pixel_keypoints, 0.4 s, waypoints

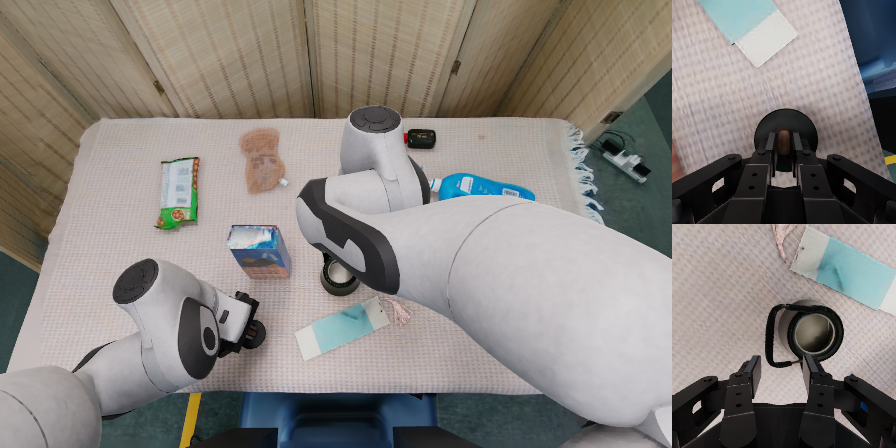R 40 24 766, -4 51 86, -71 59 -38, 38. L -189 226 761, 24 46 85, -31 87 -38, 12. Camera 857, -2 -40 -91

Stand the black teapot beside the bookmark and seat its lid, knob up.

R576392585580429574569460573 L459564451474609454478596451
